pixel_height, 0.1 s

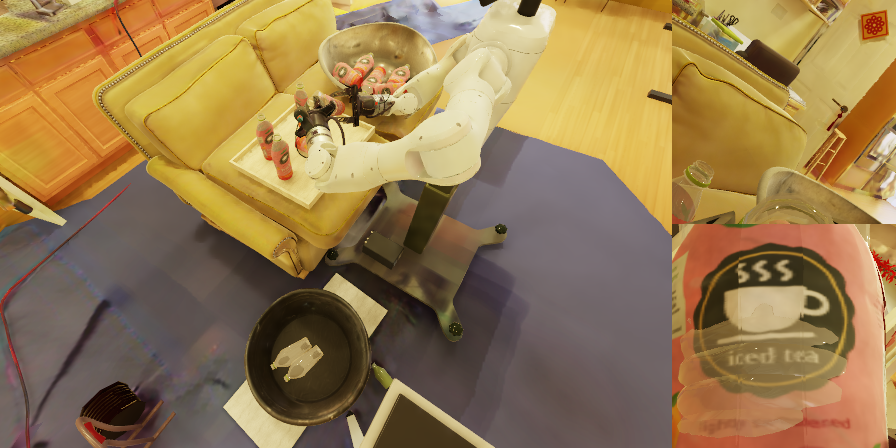R -28 723 948, -94 -18 -27, -5 -74 67, 65. L -85 597 810, -17 2 98, 77 -62 15, 29. Camera 1127, -2 85 52, 100 2 0

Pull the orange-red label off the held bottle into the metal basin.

R333107398501501499488 L305100555500498502490
